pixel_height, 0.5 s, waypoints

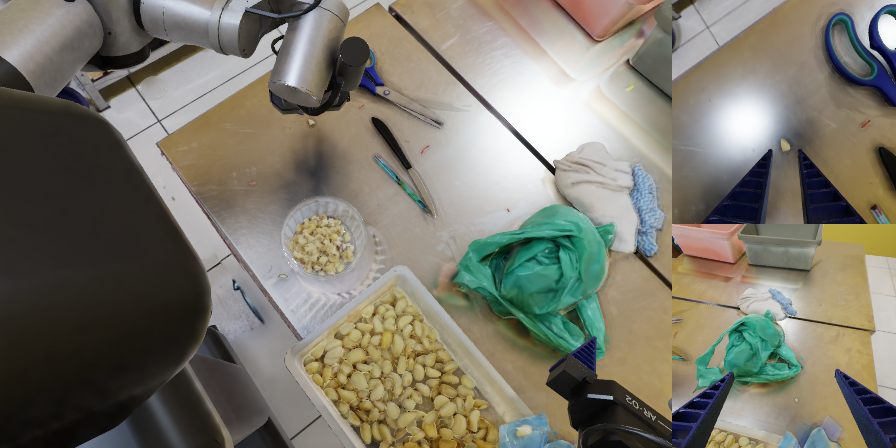R 322 529 18, 51 57 64, 79 -1 -62, 103. L -34 742 469, -4 94 34, 99 0 10, 27. Camera 785, 1 94 33, 100 -1 0

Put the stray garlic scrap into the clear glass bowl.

L312124008500500500499
